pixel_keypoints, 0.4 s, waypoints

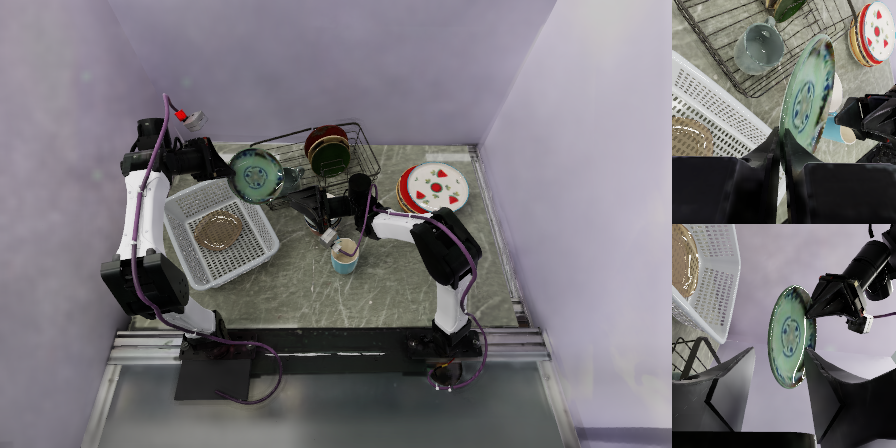R -114 -58 889, -98 16 -7, 1 -38 -92, 48. L -276 -139 865, 56 -25 79, 81 -1 -59, 5. Camera 969, 1 -51 -86

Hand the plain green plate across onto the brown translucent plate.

R502457500459476500456459500 L353432496398422496394423491
